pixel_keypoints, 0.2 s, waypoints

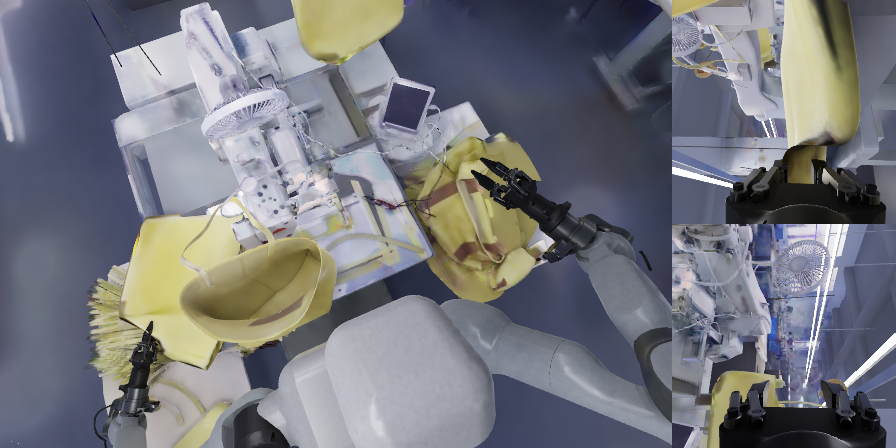R 313 -123 806, -76 -61 20, -2 -29 -96, 60. L -553 304 1118, 14 -96 26, 1 26 97, 25. Camera 1594, 0 -26 -97

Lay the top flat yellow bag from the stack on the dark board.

R690465500637428504650402496 L309711504321650493318650515
